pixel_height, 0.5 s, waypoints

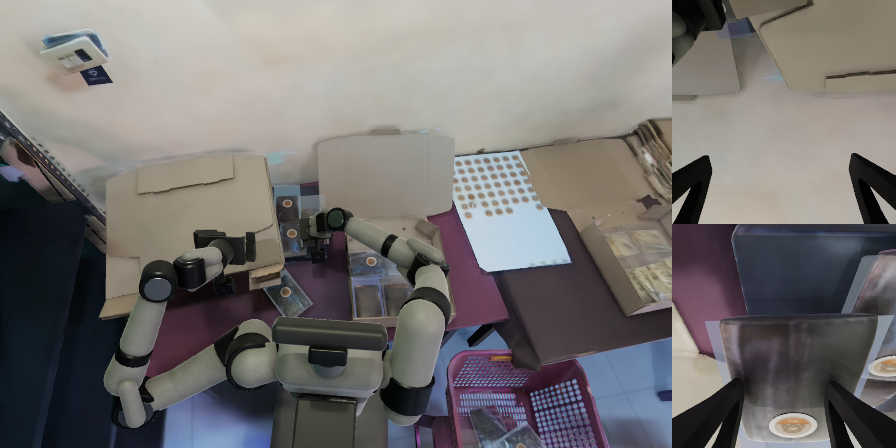R -57 1171 676, -4 92 40, -100 0 -9, 50. L -237 848 479, 8 61 79, -100 4 7, 89. Camera 1263, 1 86 52, 100 -1 0

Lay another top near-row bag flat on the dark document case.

R310226078506499501496 L234235415500500500501
